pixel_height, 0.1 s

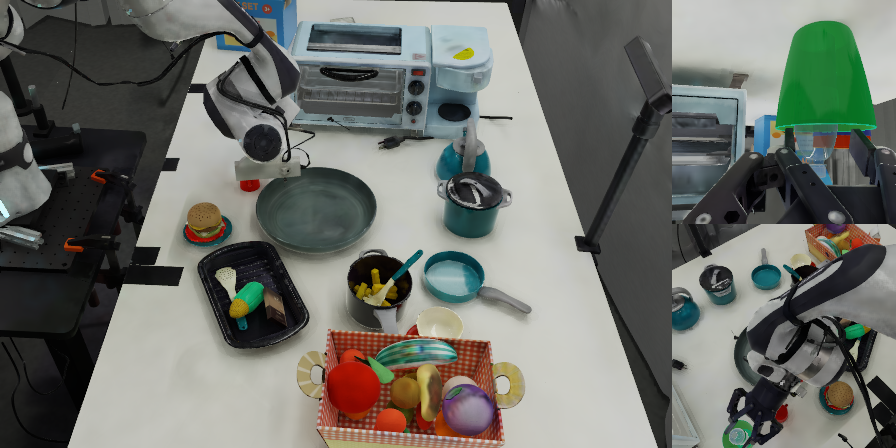R -168 883 1279, -12 47 87, -99 0 -14, 50. Camera 975, 0 68 73, 100 -1 0

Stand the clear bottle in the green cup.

R259114116500500500501
